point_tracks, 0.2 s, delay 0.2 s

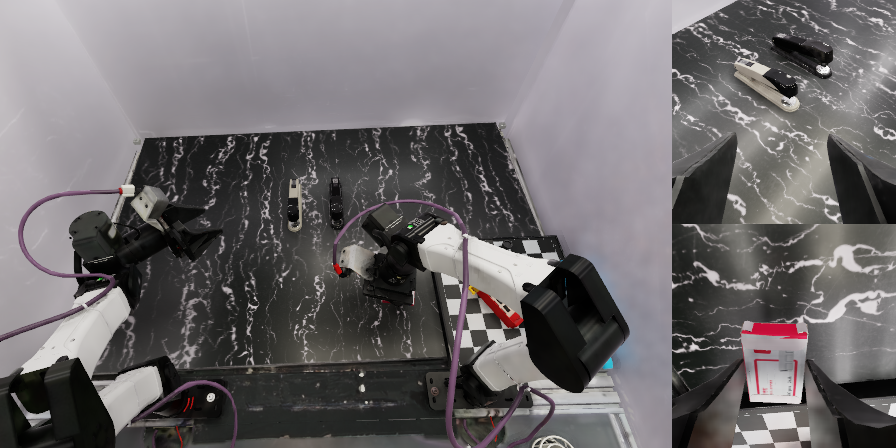R 128 148 818, -19 51 84, 14 -83 54, 40. L -261 -9 765, 73 -53 42, 68 60 -43, 64. Camera 835, -2 -55 -84
0: (415.9, 269.8, 0.718)
1: (394.7, 305.8, 0.802)
2: (396.3, 280.0, 0.834)
10: (150.5, 253.1, 0.714)
11: (218.0, 232.4, 0.747)
12: (195.8, 207.6, 0.783)

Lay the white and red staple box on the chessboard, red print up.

0: (455.3, 280.6, 0.682)
1: (427.0, 312.9, 0.772)
2: (433.9, 290.0, 0.799)
10: (150.5, 253.1, 0.714)
11: (218.0, 232.4, 0.747)
12: (195.7, 207.5, 0.783)
